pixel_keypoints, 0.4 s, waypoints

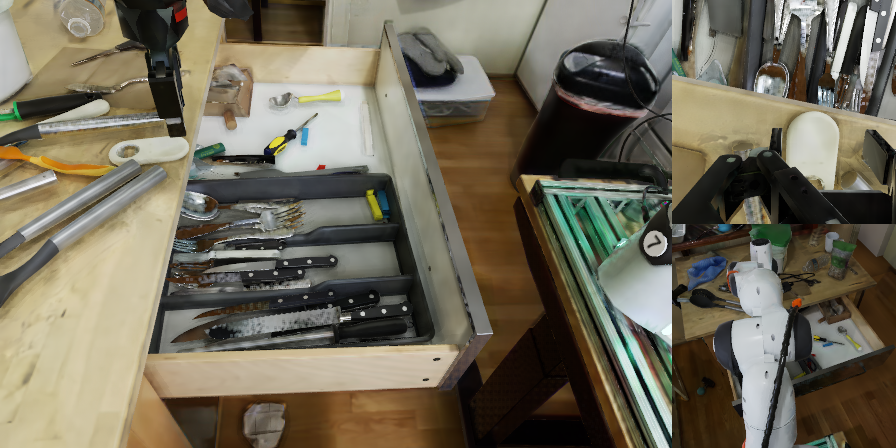R -211 -143 579, -8 66 75, 25 74 -62, 63. Camera 630, 6 -66 -75

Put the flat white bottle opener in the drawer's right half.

R320261560340355547343407556
